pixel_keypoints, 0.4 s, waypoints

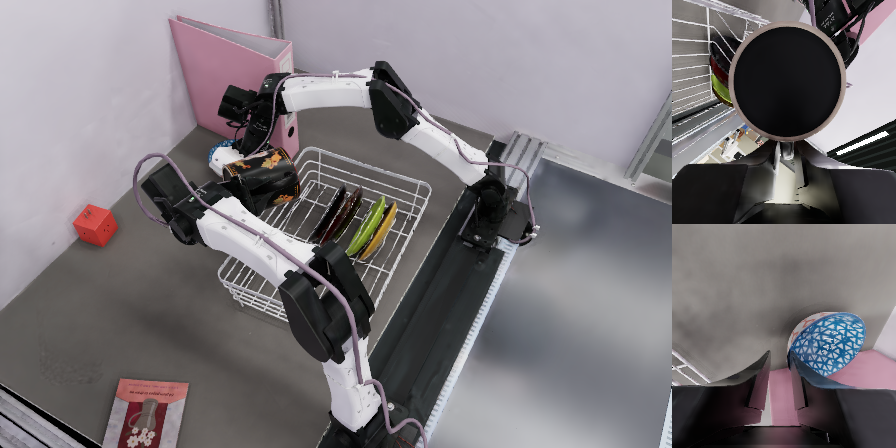R -196 -127 1366, -35 68 64, -79 -58 19, 30. L -128 -65 1018, 36 -35 86, -27 -93 -26, 19. Camera 1031, 0 -63 -78

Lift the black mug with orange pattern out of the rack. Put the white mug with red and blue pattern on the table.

R438332473427402474413385472 L393479500426438503429454498
